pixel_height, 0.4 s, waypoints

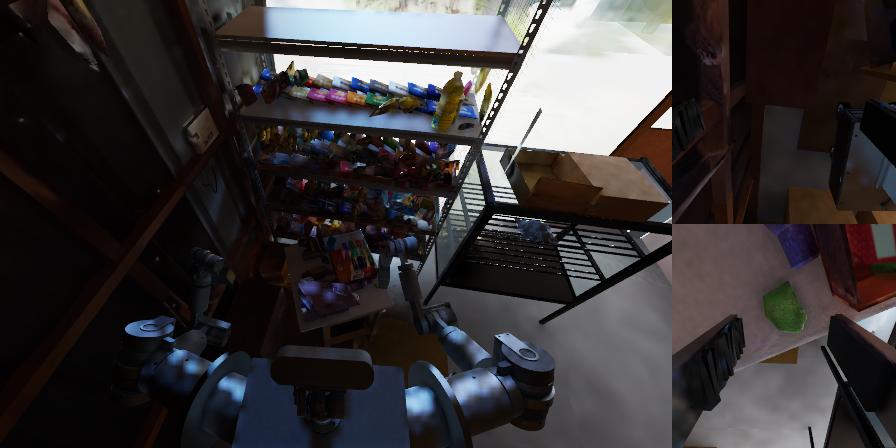R 225 1233 613, -1 100 0, 13 0 99, 50. L -529 1173 550, -1 100 3, 100 1 -6, 96. Camera 1290, 0 79 62, 100 0 0

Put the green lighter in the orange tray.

R379284017500500500501
